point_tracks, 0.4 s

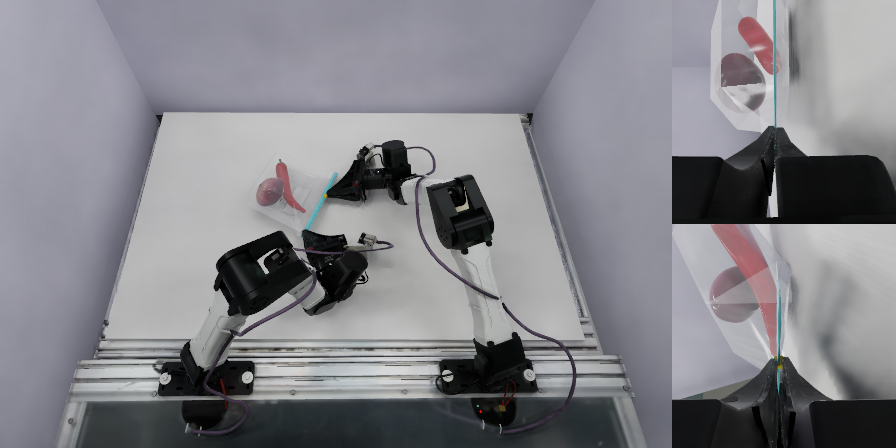R -11 -87 1126, -96 3 28, 24 59 77, 6. L -70 25 1052, -24 -73 64, 21 61 77, 2. Camera 967, 0 -50 -86
0: (376.0, 189.3, 1.093)
1: (330.6, 188.3, 1.116)
2: (333.0, 194.7, 1.136)
10: (318.3, 272.7, 0.975)
11: (309.4, 236.6, 1.061)
12: (307.1, 231.5, 1.044)

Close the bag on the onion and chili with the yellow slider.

0: (367.4, 207.1, 1.060)
1: (321.1, 206.2, 1.086)
2: (323.2, 210.8, 1.101)
10: (318.7, 272.1, 0.975)
11: (310.0, 235.8, 1.059)
12: (307.9, 231.1, 1.044)
